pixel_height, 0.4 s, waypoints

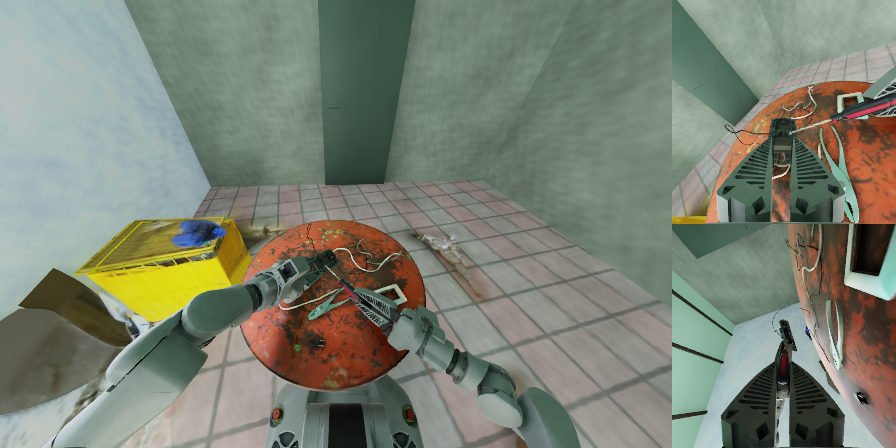R 63 487 284, -80 -8 59, -24 95 -20, 20. L -64 482 383, 44 52 73, 58 46 -67, 32. Base. Camera 624, 0 63 78, 100 0 0

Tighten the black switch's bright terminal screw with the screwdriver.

R363296145505501498480 L317267141500500500468 B500500500
